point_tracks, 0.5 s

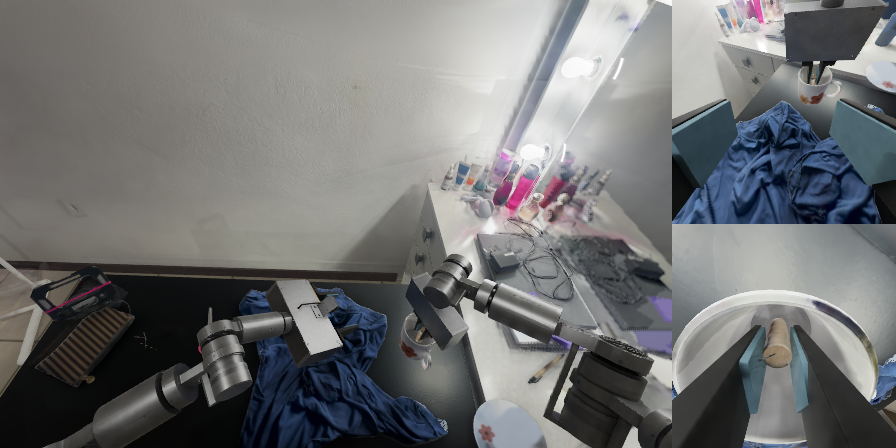R 223 271 815, -3 67 74, 41 68 -61, 17. L 9 190 683, 66 10 74, 48 71 -52, 73. Base. Camera 821, 1 -69 -72
0: (435.6, 307.9, 0.726)
1: (419.3, 324.3, 0.826)
2: (427.6, 337.0, 0.804)
10: (298.0, 320.3, 0.594)
11: (351.1, 332.4, 0.659)
12: (329.9, 295.2, 0.707)
base: (0.000, 0.000, 0.000)

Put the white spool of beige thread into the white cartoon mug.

0: (435.5, 307.7, 0.729)
1: (421.4, 326.3, 0.825)
2: (425.9, 333.2, 0.813)
10: (298.1, 320.3, 0.594)
11: (351.1, 332.5, 0.659)
12: (329.9, 295.0, 0.707)
